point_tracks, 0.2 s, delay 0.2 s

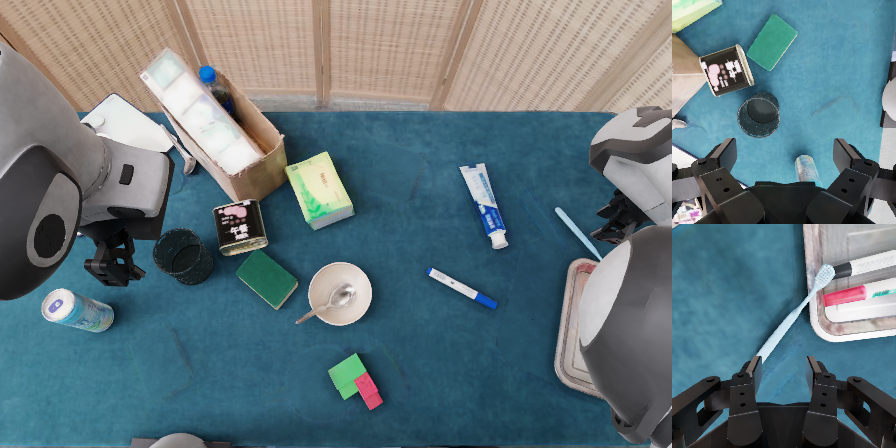R 496 -2 797, -4 34 94, -44 84 -32, 40. L -259 22 579, -2 38 92, -4 92 -38, 85. Camera 847, 0 -36 -93
0: (651.7, 197.3, 0.684)
1: (608.1, 209.4, 0.807)
2: (600.1, 236.7, 0.787)
10: (99.7, 202.3, 0.468)
11: (135.1, 278.7, 0.559)
12: (151.3, 205.3, 0.599)

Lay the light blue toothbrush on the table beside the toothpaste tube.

0: (638.4, 185.2, 0.707)
1: (606.3, 203.7, 0.827)
2: (587.4, 223.3, 0.812)
